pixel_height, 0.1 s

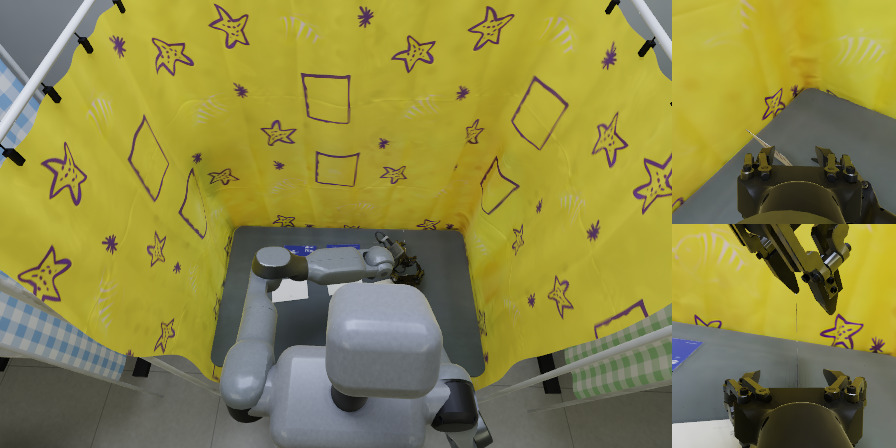R 270 1406 660, 0 35 94, 99 -16 6, 89. L 275 1300 663, 52 67 52, 61 13 -78, 61. Camera 1444, -1 86 52, 100 1 0

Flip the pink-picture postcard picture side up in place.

R407261047502502500499 L409251142500500501499
